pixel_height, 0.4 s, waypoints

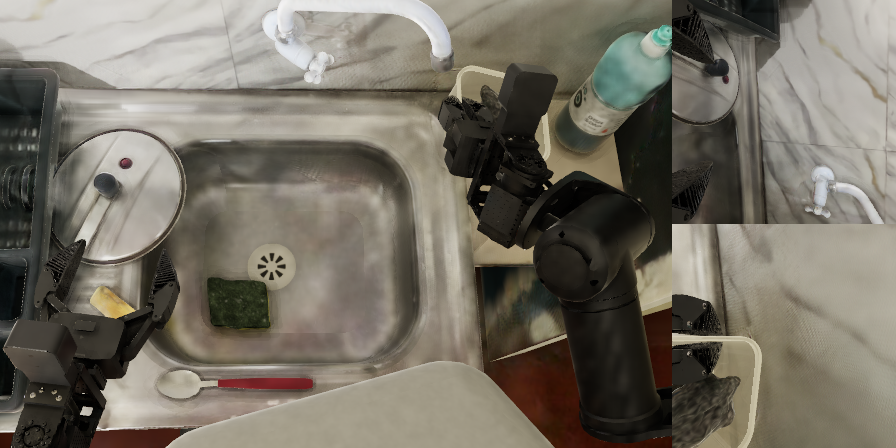R 201 759 432, -5 59 81, 99 13 -3, 4. L -222 723 214, 11 30 95, 99 0 -11, 92. Camera 992, 4 95 31, 100 -4 0

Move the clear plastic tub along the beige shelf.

R486129237499520487496
